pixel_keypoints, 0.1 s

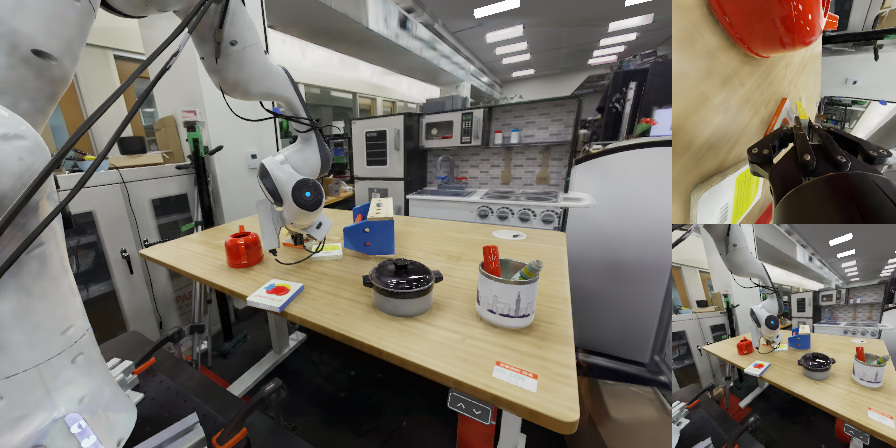R -140 18 920, -25 23 94, -22 -96 18, 14. Camera 331, -8 -96 -28

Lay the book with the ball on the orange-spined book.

R461495501458525497454492505
